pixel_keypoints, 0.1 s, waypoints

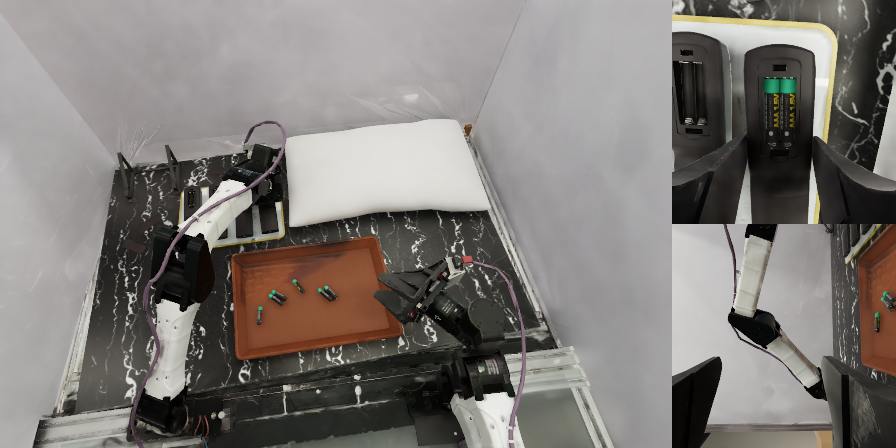R 96 120 729, -74 -56 37, 1 54 84, 82. L -203 -77 1072, -13 -11 98, 98 -18 11, 49. Camera 917, -1 -52 -85

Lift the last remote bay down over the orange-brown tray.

R597649502550573505545601499 L425451462439446465418451467
